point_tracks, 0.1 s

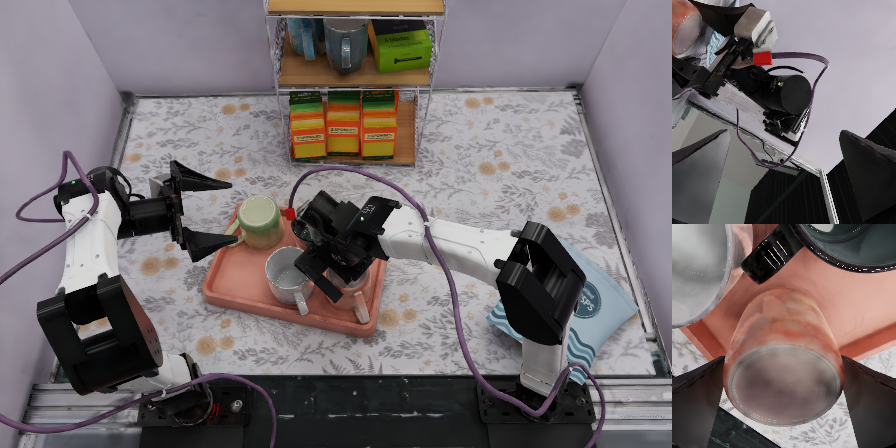R 19 96 973, -24 28 93, 65 -67 36, 89. L -177 -19 835, 91 -18 37, 0 -91 -42, 90. Camera 975, -3 -50 -86
0: (364.6, 261.7, 0.861)
1: (327.3, 295.8, 0.953)
2: (364.5, 255.1, 0.993)
10: (148.7, 225.5, 0.790)
11: (223.1, 180.2, 0.812)
12: (229.4, 242.8, 0.858)

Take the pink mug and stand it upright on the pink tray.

0: (364.9, 261.8, 0.862)
1: (334.4, 288.2, 0.961)
2: (358.1, 262.3, 0.986)
10: (148.7, 225.5, 0.790)
11: (224.3, 192.3, 0.820)
12: (228.3, 231.8, 0.849)
